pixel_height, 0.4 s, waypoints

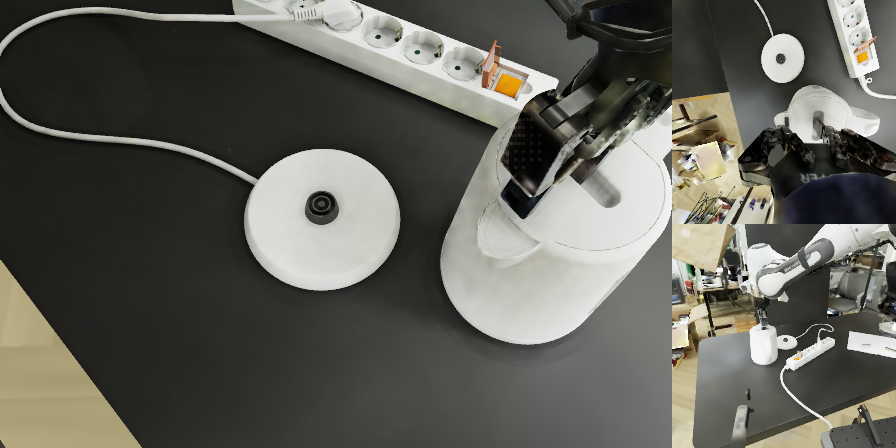R 132 366 210, -21 97 -12, 78 24 58, 49. Camera 539, 0 90 44, 100 0 0

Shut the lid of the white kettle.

R615071196479507462501
